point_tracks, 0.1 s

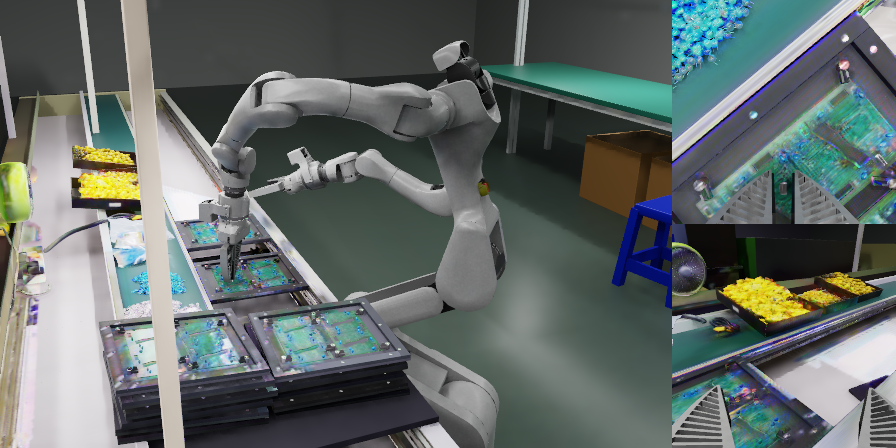R -246 -117 2354, -86 18 47, 40 -33 86, 118. L -291 141 1947, -10 92 37, 35 -32 88, 15. Base. Camera 806, 0 -94 -34
0: (291.6, 181.0, 2.297)
1: (250.8, 194.8, 2.295)
2: (271.2, 182.7, 2.413)
10: (231.5, 235.5, 1.902)
11: (232.4, 273.4, 1.963)
12: (226.3, 278.3, 1.932)
base: (0.000, 0.000, 0.000)

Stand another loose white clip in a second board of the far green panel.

0: (291.7, 181.0, 2.298)
1: (250.8, 194.7, 2.295)
2: (271.1, 182.6, 2.413)
10: (231.9, 235.2, 1.904)
11: (233.0, 272.7, 1.966)
12: (226.5, 278.0, 1.933)
